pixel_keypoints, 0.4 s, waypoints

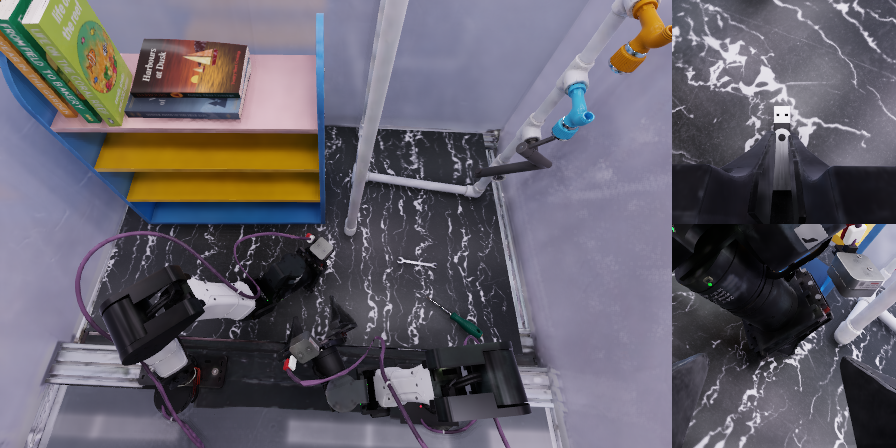R -50 193 756, -42 -82 39, 82 -53 -21, 96. L -37 114 926, 62 -32 72, 71 63 -32, 12. Camera 903, 2 -44 -90

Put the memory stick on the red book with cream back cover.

R500709500456649501500610499 L443589385480560402474552398
